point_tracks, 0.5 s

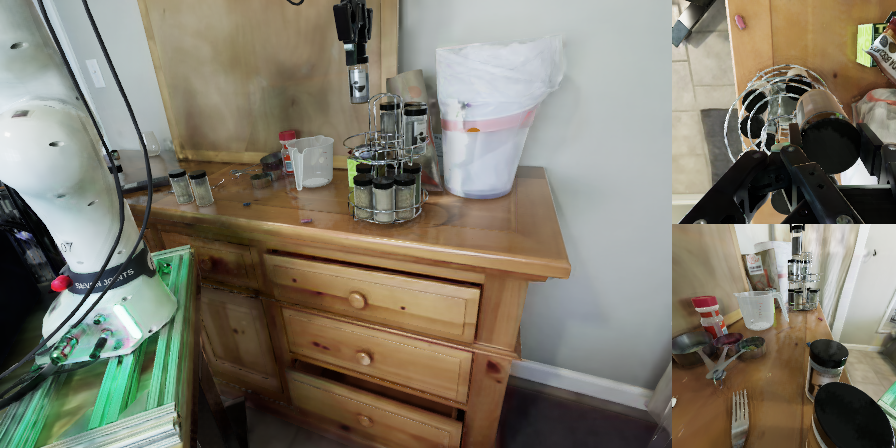R 42 -336 692, 8 89 45, 42 -44 79, 44. Camera 354, -9 -88 -46
0: (353.0, -11.7, 0.638)
1: (350.4, 60.1, 0.667)
2: (362.3, 58.2, 0.718)

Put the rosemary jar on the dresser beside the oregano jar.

0: (329.8, 5.8, 0.681)
1: (333.8, 71.6, 0.729)
2: (335.2, 70.5, 0.749)
